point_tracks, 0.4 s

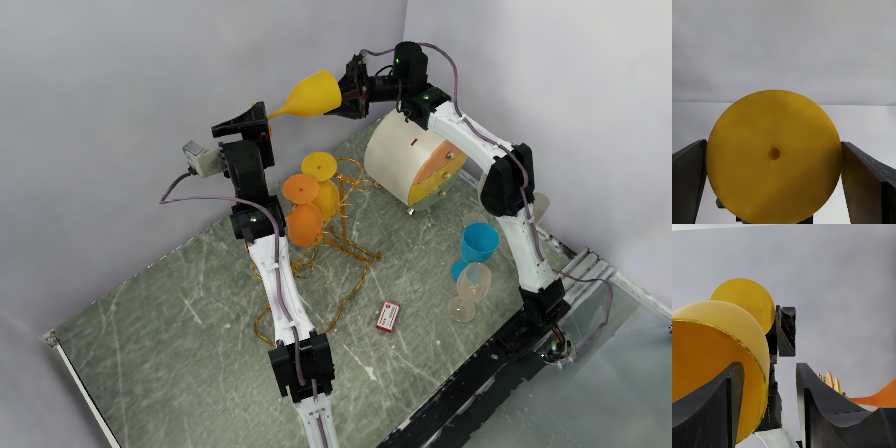R -17 -262 1098, -100 7 -5, 0 60 80, 29. L -152 -199 1003, -21 -79 58, -2 -59 -81, 75. Camera 1153, 0 -57 -82
0: (383.2, 99.1, 1.104)
1: (328.0, 93.4, 1.079)
2: (328.3, 111.3, 1.118)
10: (267.4, 167.4, 0.934)
11: (255.5, 104.5, 0.965)
12: (262.4, 140.7, 1.042)

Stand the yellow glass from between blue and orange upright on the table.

0: (383.2, 99.3, 1.102)
1: (327.8, 96.2, 1.081)
2: (328.1, 109.2, 1.110)
10: (267.4, 167.4, 0.934)
11: (256.2, 107.7, 0.971)
12: (261.9, 137.9, 1.036)
